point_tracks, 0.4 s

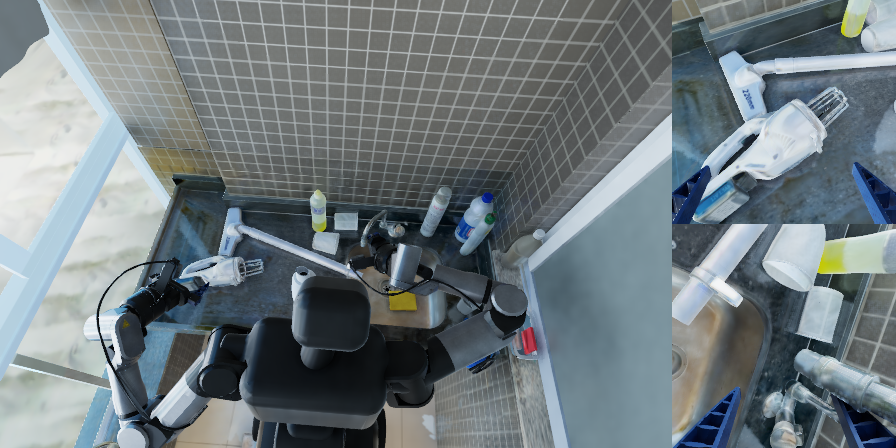R 124 82 1240, -24 -11 96, -27 -95 -18, 66. L -447 169 1118, 34 -33 88, 89 41 -19, 101. Camera 1468, 1 -52 -86
0: (385.0, 254.6, 1.125)
1: (375.1, 259.5, 1.248)
2: (368.8, 236.1, 1.233)
10: (163.1, 297.7, 1.011)
11: (208.4, 286.7, 1.106)
12: (176.7, 269.8, 1.129)

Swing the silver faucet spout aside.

0: (378.2, 249.9, 1.130)
1: (369.0, 255.0, 1.253)
2: (362.3, 232.1, 1.238)
